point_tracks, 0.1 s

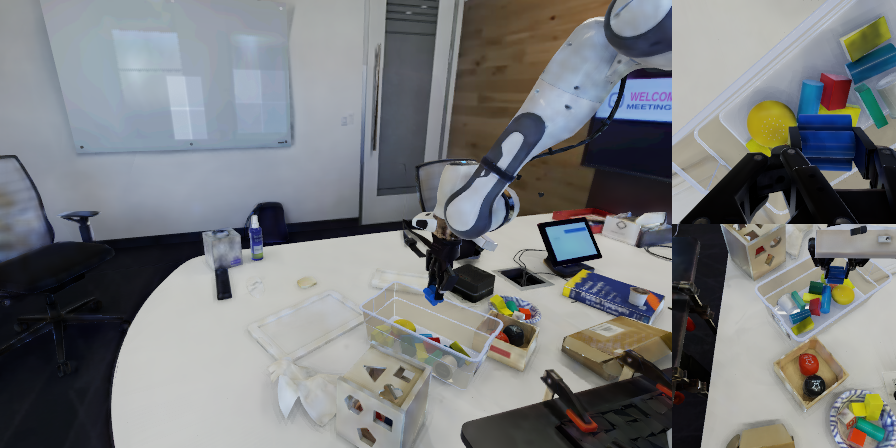R 264 177 939, -6 91 40, 16 41 -90, 42. Camera 662, 1 -94 -35
0: (444.1, 250.7, 0.891)
1: (431.0, 284.2, 0.968)
2: (440.6, 297.8, 0.911)

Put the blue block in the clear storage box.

0: (436.8, 255.7, 0.870)
1: (425.3, 292.9, 0.931)
2: (428.4, 298.1, 0.912)
